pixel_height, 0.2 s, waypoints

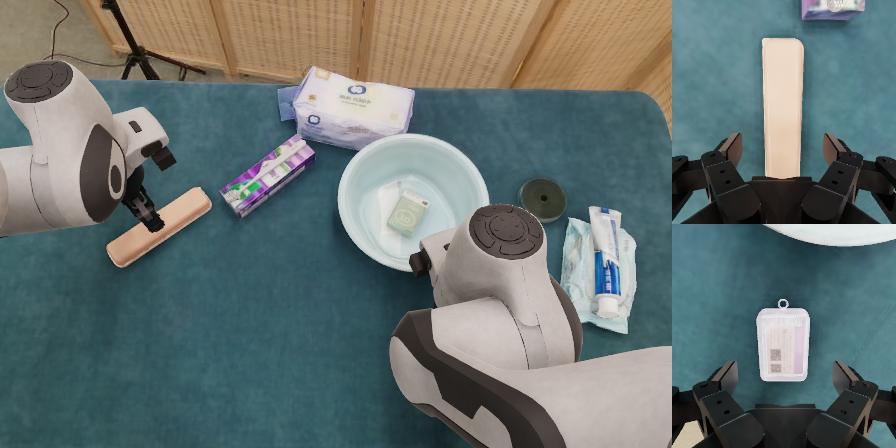R 184 759 130, 4 99 -13, 94 0 34, 84. L -308 756 334, 0 100 -1, 63 0 -78, 72. Camera 848, 2 93 38, 100 -2 0

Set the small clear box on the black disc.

R446332087500501500499 L145208091501500500499
